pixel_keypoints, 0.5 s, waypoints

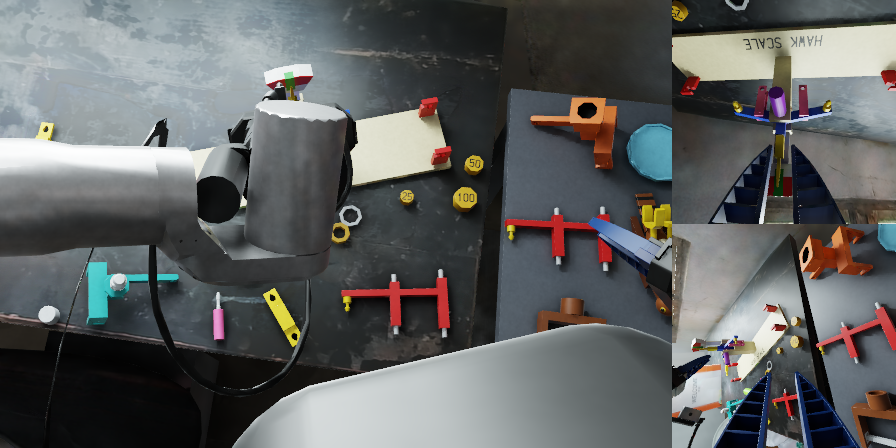R 282 12 728, -51 -46 73, 59 43 68, 24. L -48 -112 760, -7 -32 95, -99 16 -2, 18. Camera 869, 0 -29 -96

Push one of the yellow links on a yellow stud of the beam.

R861607500757503498773530502 L379379526400363529429357520
